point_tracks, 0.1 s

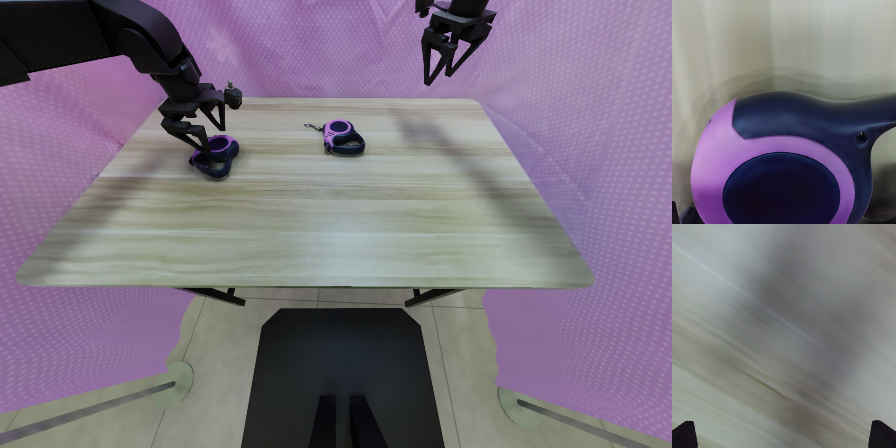R 224 -323 405, -1 50 87, 81 -50 30, 67. L -285 -201 437, 0 51 86, -6 86 -51, 86. Base. Camera 327, 0 -50 -87
0: (476.3, -15.2, 0.301)
1: (426.4, 79.6, 0.392)
2: (452.7, 68.8, 0.418)
10: (175.2, 76.8, 0.334)
11: (203.9, 153.1, 0.410)
12: (221.6, 124.3, 0.464)
base: (0.000, 0.000, 0.000)

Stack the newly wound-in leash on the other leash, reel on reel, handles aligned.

0: (476.4, -15.1, 0.301)
1: (426.5, 79.7, 0.392)
2: (452.8, 68.8, 0.418)
10: (159.4, 52.7, 0.305)
11: (194.3, 139.9, 0.380)
12: (213.7, 110.6, 0.435)
